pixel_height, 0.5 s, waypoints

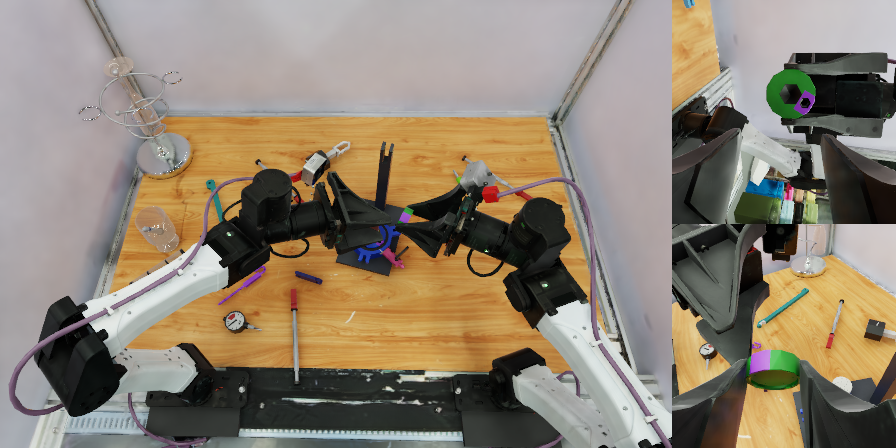R 109 642 384, -89 -3 45, 44 8 89, 38. L 56 648 374, 94 18 31, 18 -98 2, 55. Camera 962, -2 86 50, 100 2 0

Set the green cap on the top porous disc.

R409219317499499499462 L378223316502499499501
